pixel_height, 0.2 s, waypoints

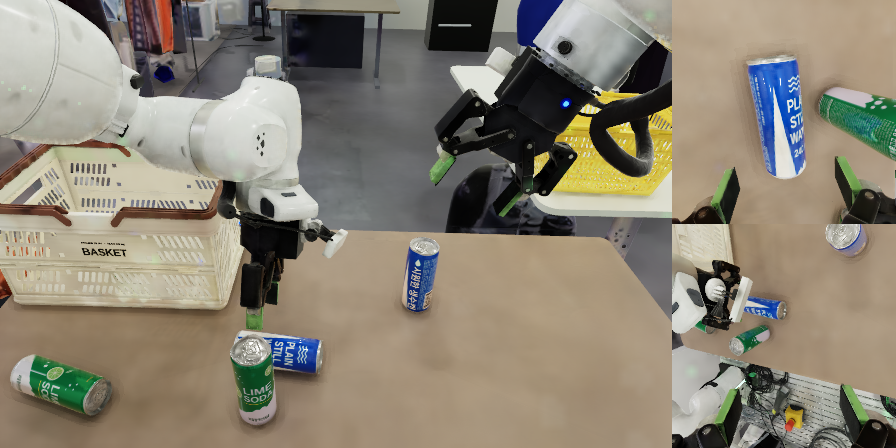R 158 283 473, -45 89 0, 89 45 -1, 88. L -100 526 513, -4 94 -34, -12 -35 -93, 87. Camera 609, 1 57 82, 100 -2 0

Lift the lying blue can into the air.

R465196326 L264321075500500500500
